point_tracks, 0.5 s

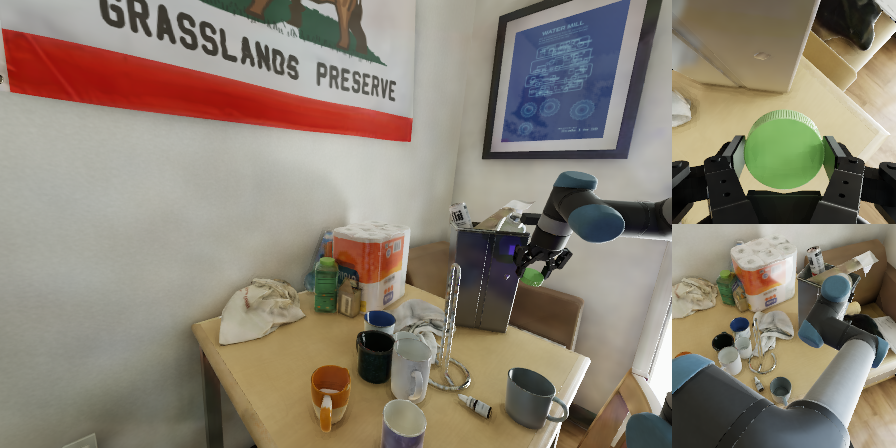R 570 143 817, 0 85 52, 99 6 -11, 56. Camera 540, 4 -98 -20
0: (548.6, 239.3, 0.754)
1: (518.6, 272.2, 0.821)
2: (546.4, 274.4, 0.813)

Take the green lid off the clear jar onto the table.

0: (540.3, 311.2, 0.776)
1: (522.2, 348.4, 0.806)
2: (542.4, 350.3, 0.800)
